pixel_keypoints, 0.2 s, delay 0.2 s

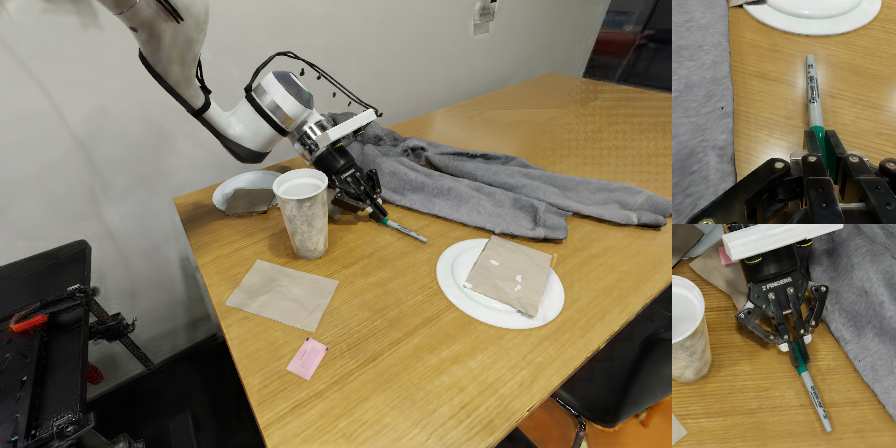R 88 -20 654, 65 75 -8, -65 51 -56, 12. Camera 420, -7 -78 -63

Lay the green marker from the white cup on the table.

R503419507546479503540486513
